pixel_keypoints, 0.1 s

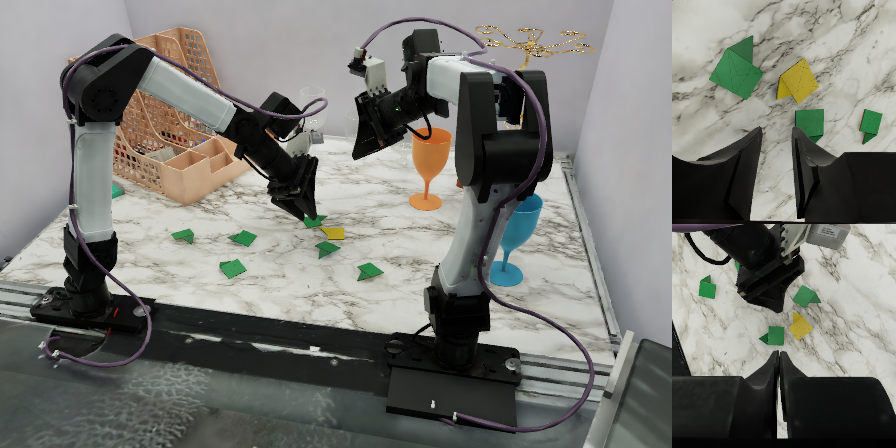R 41 -135 1037, -72 24 66, 56 -36 74, 0. L -59 -25 1157, 56 52 64, 77 -5 -63, 28. Camera 687, 0 -83 -56

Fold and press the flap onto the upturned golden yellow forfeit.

R560382577506423559509414558 L437420518479475513468483499
